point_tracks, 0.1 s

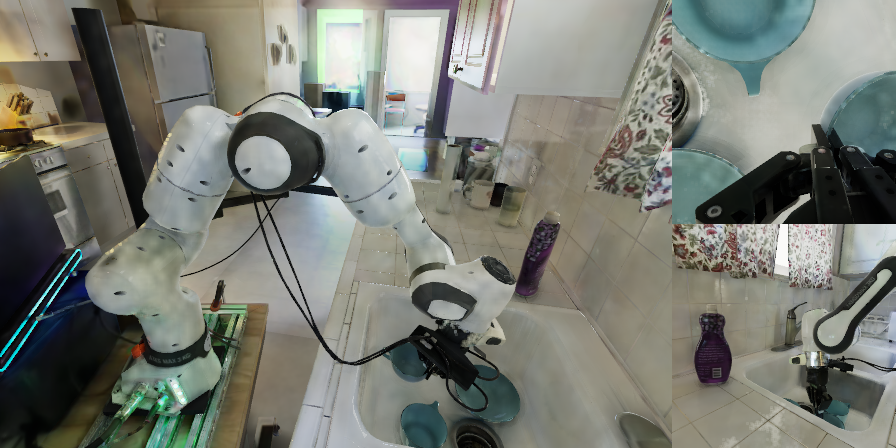R 220 354 778, -20 80 57, -70 -52 48, 3. Camera 553, 2 -89 -46
0: (448.1, 342.8, 0.710)
1: (432.5, 376.3, 0.772)
2: (424.2, 369.1, 0.783)

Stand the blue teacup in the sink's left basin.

0: (451.8, 351.7, 0.721)
1: (435.7, 382.8, 0.786)
2: (428.8, 376.6, 0.796)
